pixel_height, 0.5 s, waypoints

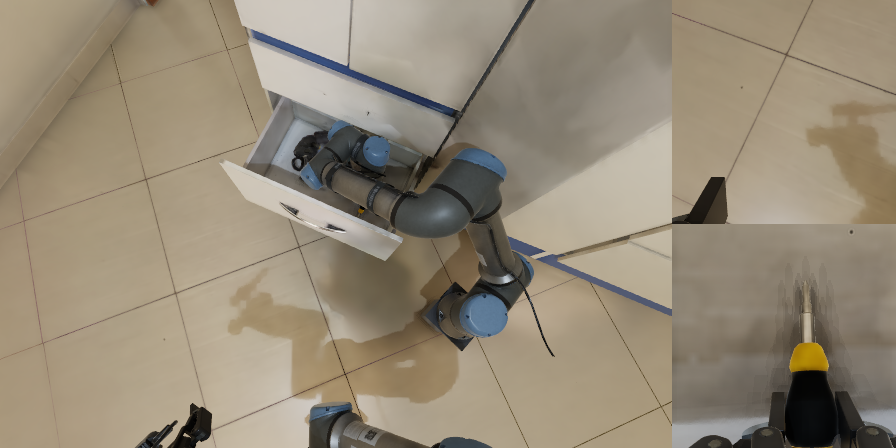R 103 1174 392, -4 98 -19, -88 6 48, 27. L -318 767 -208, -38 86 35, 71 3 71, 88. Camera 1269, 0 97 26, 100 0 0

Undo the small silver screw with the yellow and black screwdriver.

R376198101514492491473
